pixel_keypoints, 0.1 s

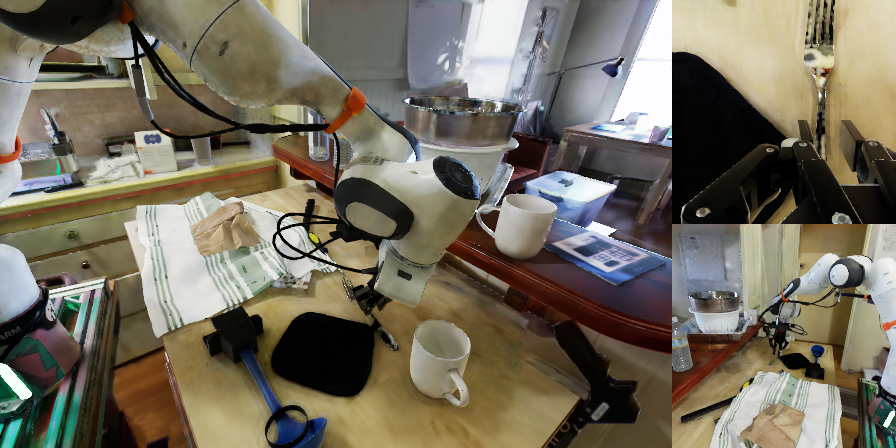R 74 161 648, -21 64 74, 89 -18 41, 28. Camera 483, 3 -88 -47

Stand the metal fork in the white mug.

R558580517529631517546622514
